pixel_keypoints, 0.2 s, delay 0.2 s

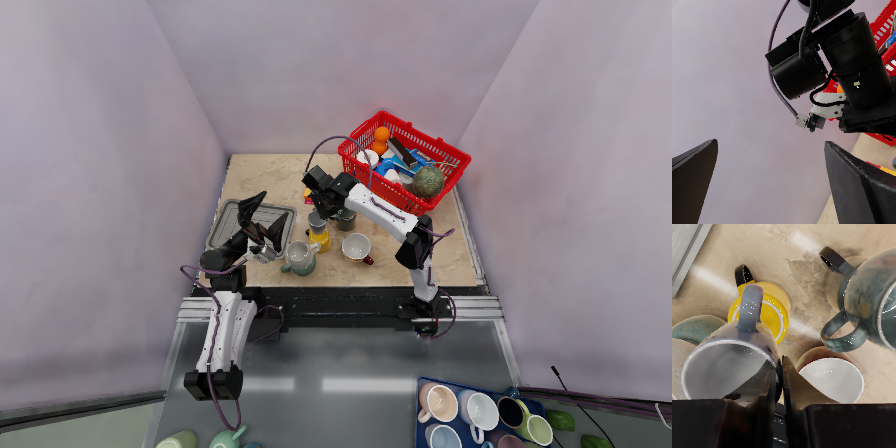R -41 -32 891, -24 10 97, 87 -42 26, 7. L -170 -49 685, 76 -64 -3, 51 58 63, 87. Camera 969, 0 -48 -88

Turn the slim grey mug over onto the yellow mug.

R495479497487486500491484497 L406515495450491494424455491
